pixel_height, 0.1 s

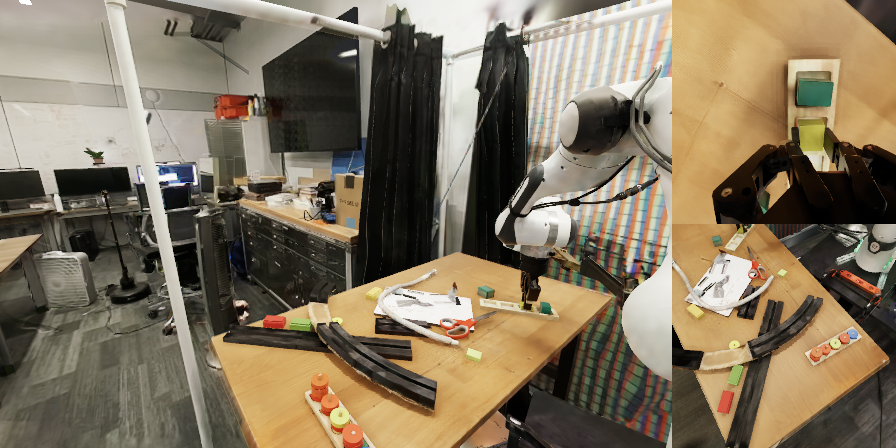R 595 487 841, 0 100 0, -36 0 -93, 27. Camera 518, -1 24 97, 100 3 0

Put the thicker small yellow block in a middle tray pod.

R527304030500500500477
